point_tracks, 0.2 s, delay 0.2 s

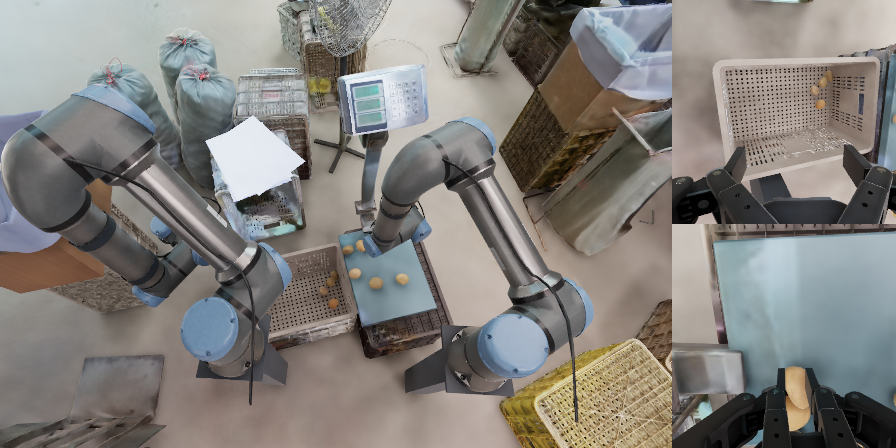R 189 51 1429, -6 48 87, 20 86 -46, 20. L -368 120 1202, 28 39 87, 93 -33 -16, 87. Camera 1708, 1 -47 -88
0: (388.3, 222.1, 1.324)
1: (381.4, 232.3, 1.438)
2: (384.0, 240.9, 1.420)
10: (206.7, 247.5, 1.097)
11: (242.0, 254.3, 1.193)
12: (214.1, 264.1, 1.210)

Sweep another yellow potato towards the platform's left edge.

0: (390.4, 222.3, 1.328)
1: (383.4, 232.5, 1.442)
2: (386.0, 241.1, 1.423)
10: (206.7, 247.5, 1.097)
11: (242.0, 254.3, 1.194)
12: (214.1, 264.1, 1.210)
